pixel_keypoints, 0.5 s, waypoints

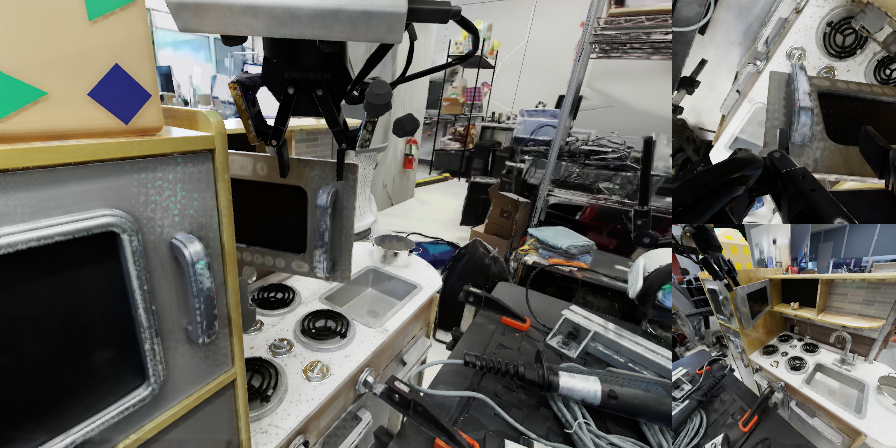R -26 -58 354, -1 77 64, -99 -8 8, 55. Camera 473, 4 -93 -36

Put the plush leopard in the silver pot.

R519178647546361616467360524
